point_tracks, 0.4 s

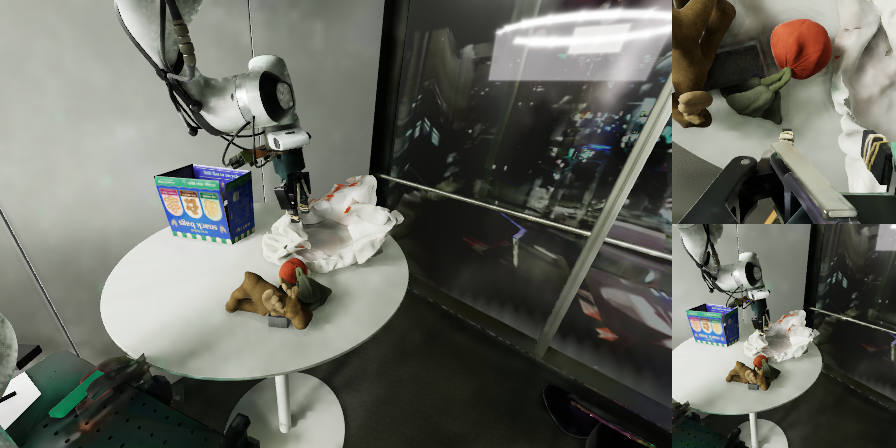R -92 -25 706, 15 90 40, 31 -43 85, 50. Camera 500, 4 -90 -44
0: (289.9, 168.3, 0.658)
1: (294.2, 220.1, 0.676)
2: (305.8, 209.2, 0.736)

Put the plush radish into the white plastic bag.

0: (289.7, 184.4, 0.671)
1: (286.7, 235.1, 0.684)
2: (307.0, 226.3, 0.732)
